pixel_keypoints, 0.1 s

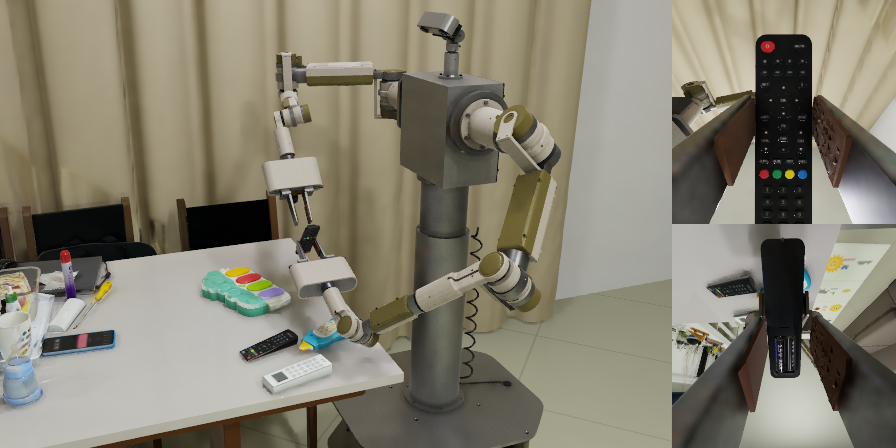R -88 -13 1821, 24 92 -32, 94 -13 32, 30. L -75 57 1802, -33 -59 73, -94 13 -32, 40. Camera 871, 0 -94 -34

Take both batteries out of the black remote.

R459432483461493479477490478 L486576501469533504475531497
